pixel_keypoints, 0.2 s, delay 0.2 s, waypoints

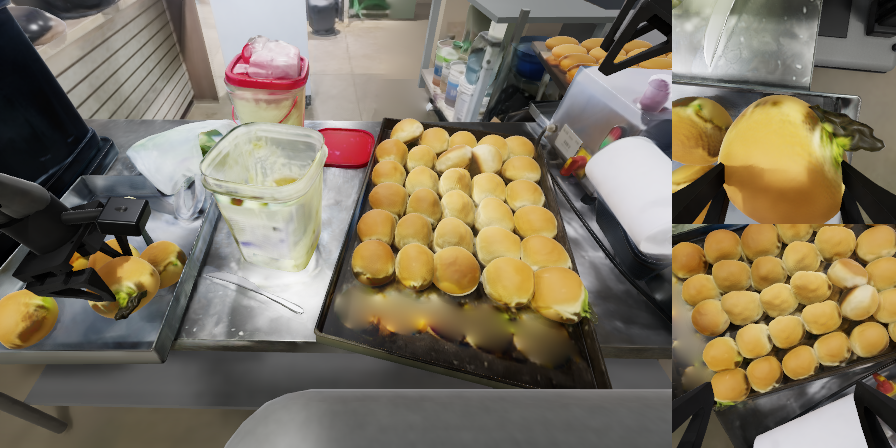R 356 -221 428, -36 48 80, 50 -62 60, 89. L -297 71 448, 26 65 71, 9 72 -69, 63. Base. Camera 500, 0 -70 -71

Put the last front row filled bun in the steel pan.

R878111498773266498774227499 L151490500224617504251545497 B500500501
